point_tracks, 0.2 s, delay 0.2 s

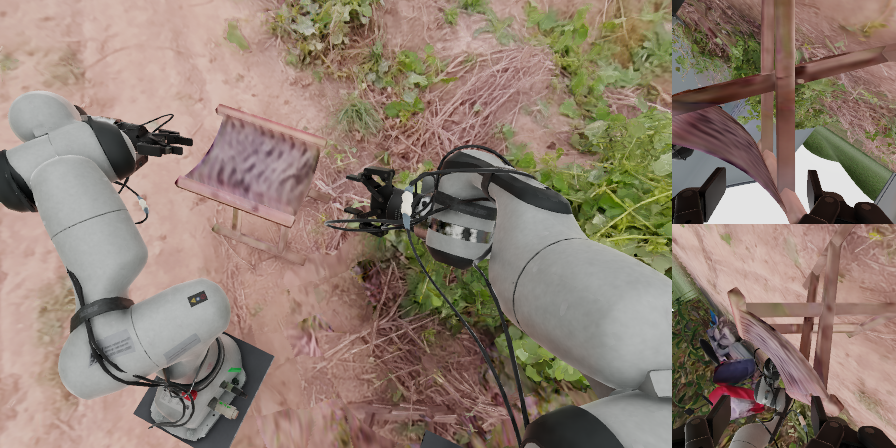R 28 -66 855, -79 -27 55, -6 93 38, 70. L -405 -209 1070, 99 15 4, 4 -50 86, 70. Camera 1114, 0 -45 -90
0: (397.6, 207.4, 0.789)
1: (350.5, 173.1, 0.838)
2: (347.6, 213.1, 0.872)
10: (141.1, 139.2, 1.065)
11: (191.8, 141.1, 1.109)
12: (179.4, 152.2, 1.031)

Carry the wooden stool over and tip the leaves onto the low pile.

0: (471.7, 209.3, 0.648)
1: (409.8, 184.0, 0.729)
2: (422.2, 227.3, 0.759)
10: (127.5, 134.9, 1.020)
11: (180.6, 134.4, 1.073)
12: (170.7, 144.0, 0.994)
